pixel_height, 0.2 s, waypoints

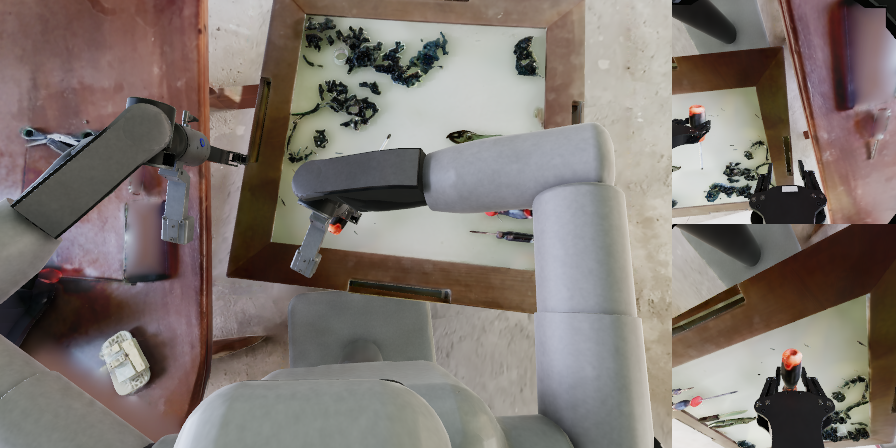R -41 837 198, 7 99 11, -87 1 50, 36. L -262 721 282, 5 97 25, -98 0 20, 48. Camera 893, -7 98 20, 100 7 0

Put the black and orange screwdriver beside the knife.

R343211062500500500464 L227159172500500500501
